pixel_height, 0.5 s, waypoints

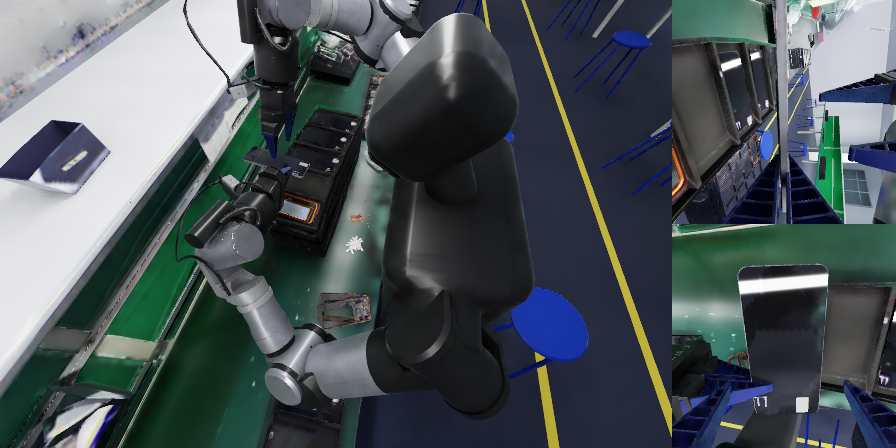R -140 454 503, -19 96 -22, 21 26 94, 92. L -126 498 461, 21 26 94, 19 -96 22, 7. Camera 884, 0 86 52, 100 0 0

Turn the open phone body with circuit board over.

R293146437500500500501 L288171386481477415493
